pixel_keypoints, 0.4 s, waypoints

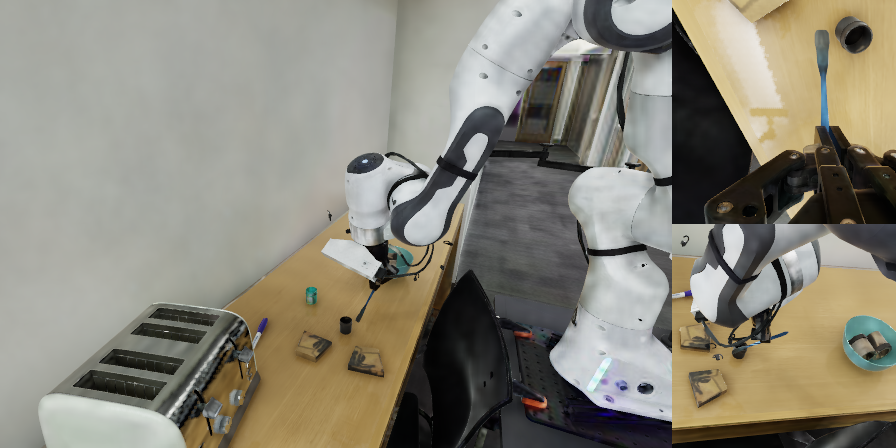R 95 149 869, 12 77 63, -76 -34 56, 7. Camera 607, 2 -93 -37

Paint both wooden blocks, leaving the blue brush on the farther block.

R519523523528573532522568527
